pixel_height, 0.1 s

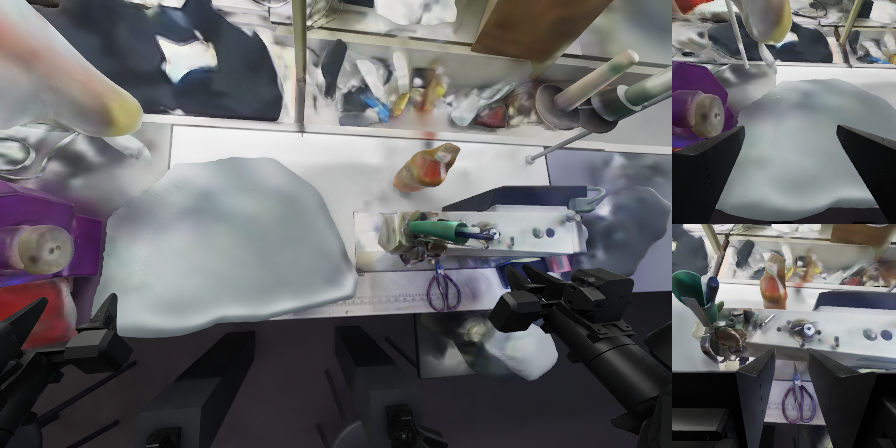R 362 375 -9, -4 73 69, 100 -1 7, 28. L -317 413 -53, -3 66 75, 100 -1 5, 86. Camera 701, 13 98 17, 99 -14 0

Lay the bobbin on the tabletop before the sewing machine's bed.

R517252299490486500501
